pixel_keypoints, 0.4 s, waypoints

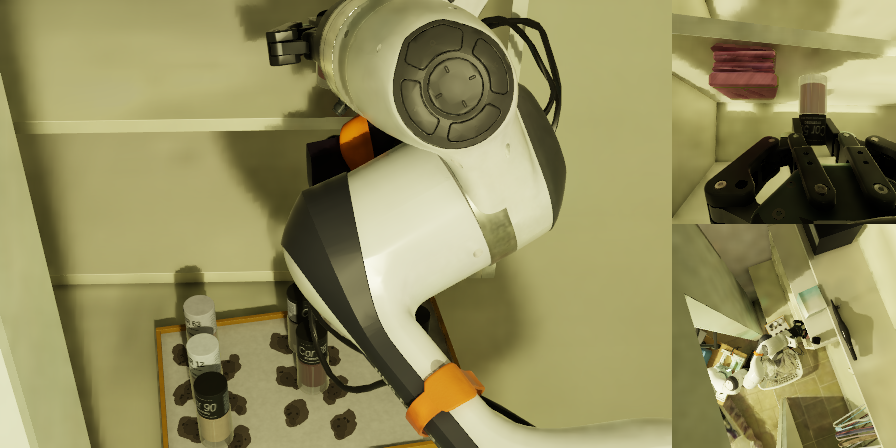R -3 -168 902, -20 -28 94, -97 15 -17, 26. Camera 1504, -1 -77 -63

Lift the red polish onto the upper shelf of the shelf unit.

R527251508507223505484228509
